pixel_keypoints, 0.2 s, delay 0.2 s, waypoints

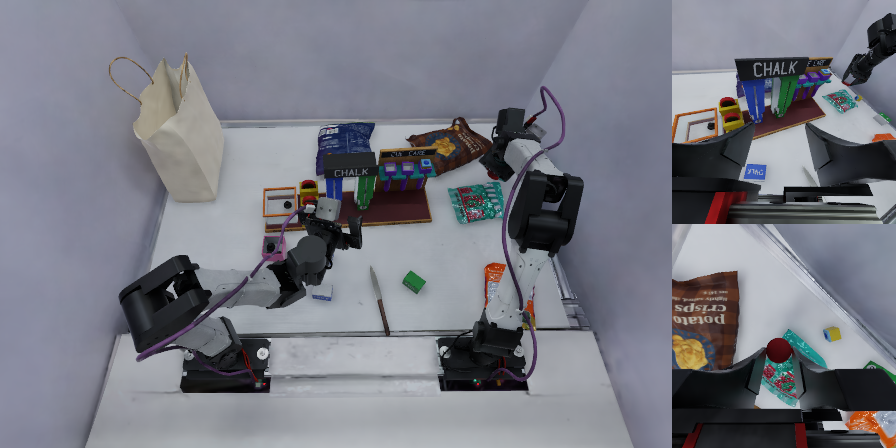R 470 -155 1089, 43 2 90, 66 67 -33, 39. L 15 -21 886, 34 -79 50, 93 20 -32, 80. Camera 954, 0 -49 -87

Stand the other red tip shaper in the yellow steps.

R652403412633406425648420438 L491565451541515428501491454
